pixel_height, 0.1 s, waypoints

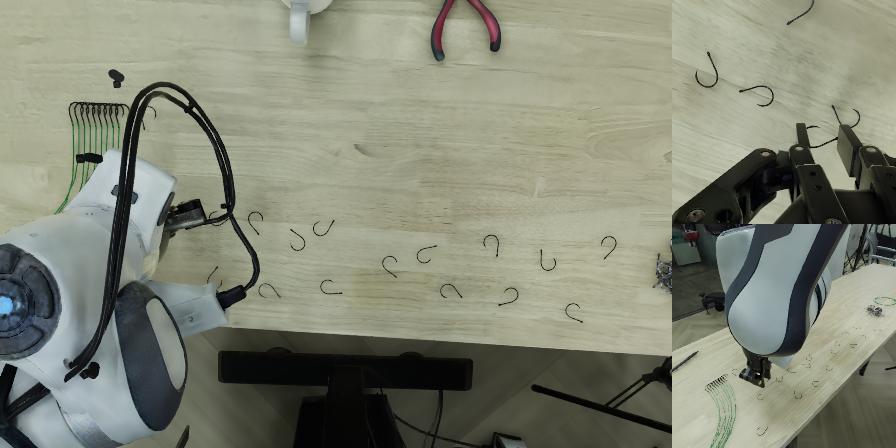R -211 706 -102, -1 100 1, -95 0 -32, 28. Camera 751, -2 99 -15, 100 2 0

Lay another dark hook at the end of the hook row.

R164172041499476499472
